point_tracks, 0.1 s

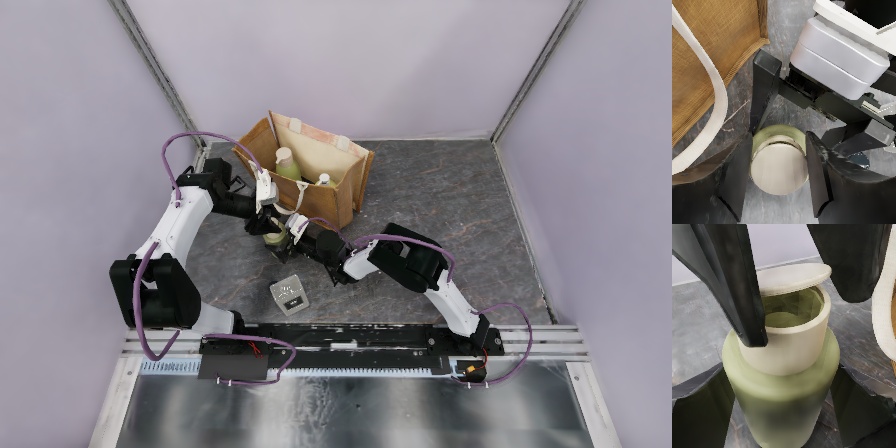R -179 37 872, -91 -38 16, 41 -80 44, 69. L -161 -6 799, 82 18 53, 13 86 -49, 44. Camera 864, -2 -49 -87
0: (312.0, 252.3, 0.853)
1: (268.1, 248.8, 0.852)
2: (283.2, 224.3, 0.891)
10: (232.4, 212.7, 0.735)
11: (277.3, 232.0, 0.783)
12: (276.7, 211.9, 0.815)

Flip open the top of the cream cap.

0: (313.0, 253.8, 0.859)
1: (273.2, 245.2, 0.872)
2: (281.3, 232.0, 0.893)
10: (232.6, 212.9, 0.736)
11: (277.7, 234.2, 0.780)
12: (276.9, 209.9, 0.818)
